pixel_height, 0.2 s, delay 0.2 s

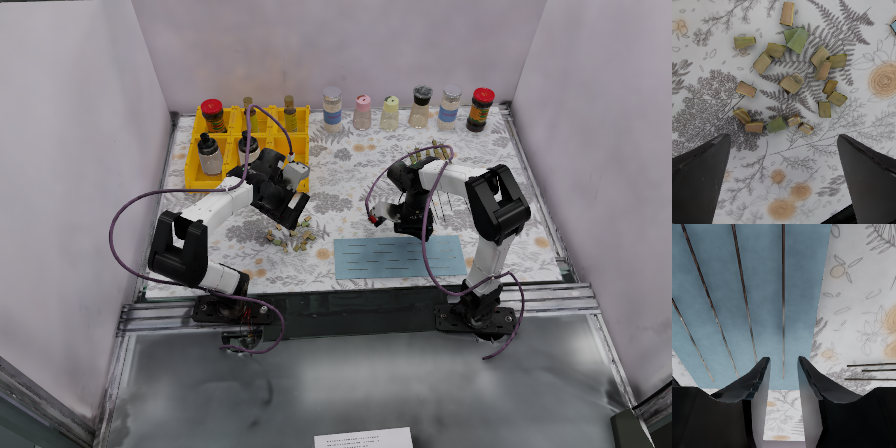R 233 1111 811, -1 100 -2, -4 2 100, 22. L -142 1055 827, 32 86 41, 79 0 -61, 80. Camera 1155, 0 79 61, 100 0 0

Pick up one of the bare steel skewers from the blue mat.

R419241019502501500500 L281226072490565515448
